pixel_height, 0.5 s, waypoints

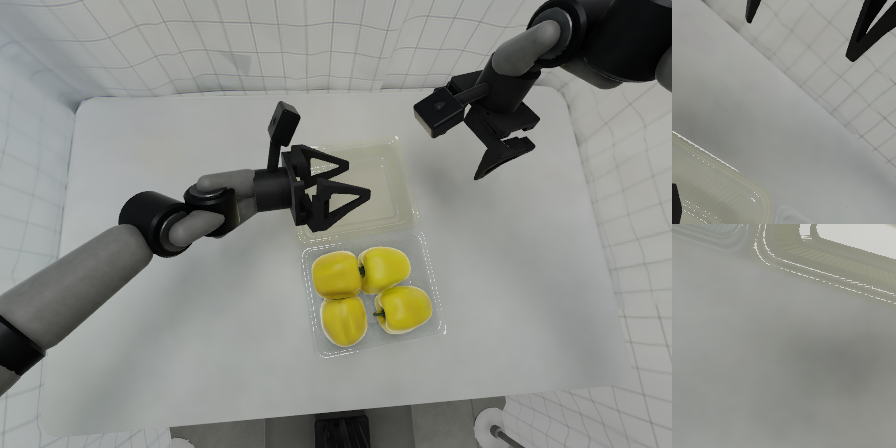R 209 438 216, -7 95 -31, -43 26 87, 88. L 50 451 172, 97 14 20, 24 -66 -72, 89. Camera 621, 6 97 23, 100 -6 0

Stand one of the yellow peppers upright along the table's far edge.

R462150183500500500502 L409228182554565520501
